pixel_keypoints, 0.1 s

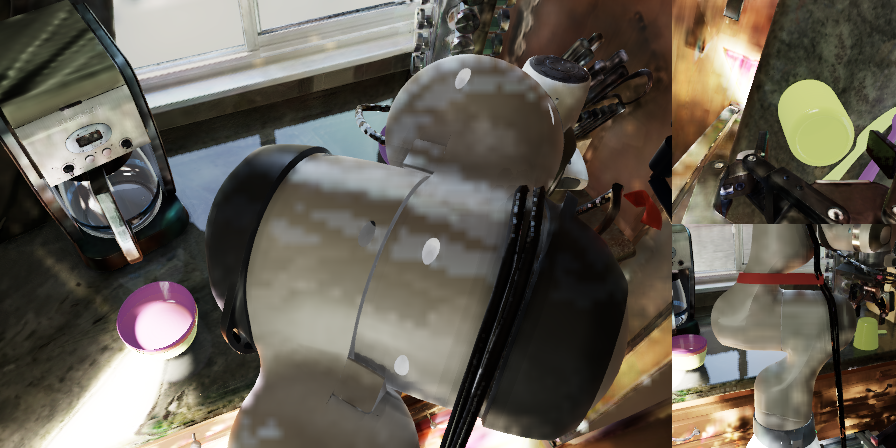R 254 31 880, -1 61 79, -66 -60 46, 88. Camera 1007, 0 -60 -80

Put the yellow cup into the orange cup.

R665468514674564516623506513
